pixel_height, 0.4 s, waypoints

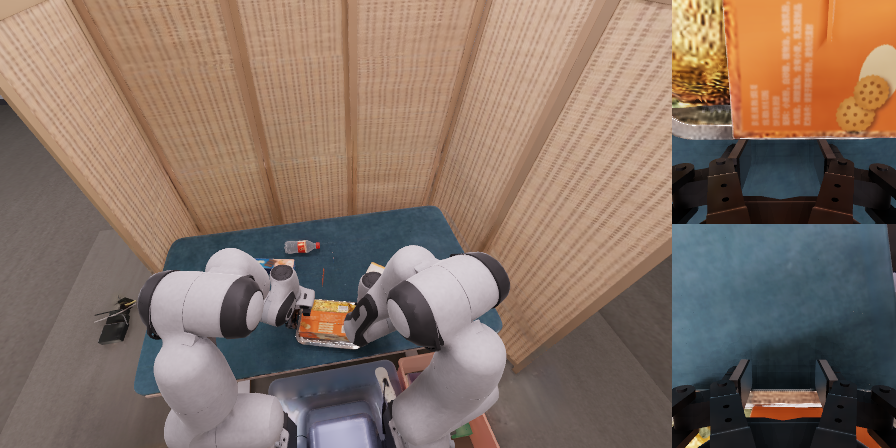R 90 1098 446, 0 100 -2, -10 -2 -99, 45. L -188 1100 477, 0 100 -2, -10 -2 -99, 44. Camera 1131, -2 75 66, 100 3 0

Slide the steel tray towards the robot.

R361326028500500500499 L293319026501500499501
